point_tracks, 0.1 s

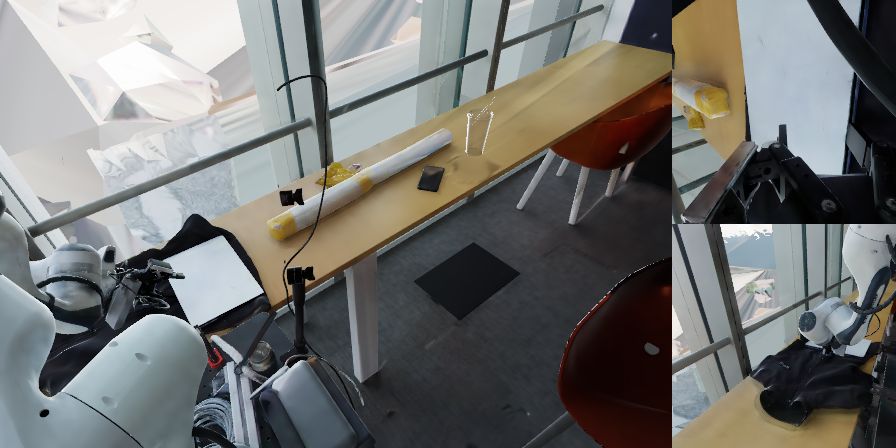R -433 167 1100, 67 15 72, -47 84 26, 58. Camera 863, -7 -75 -66
0: (131.1, 283.3, 1.013)
1: (182.3, 273.7, 1.090)
2: (171.8, 296.6, 1.110)

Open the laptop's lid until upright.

0: (131.3, 277.5, 1.000)
1: (182.9, 267.5, 1.077)
2: (172.8, 291.0, 1.097)
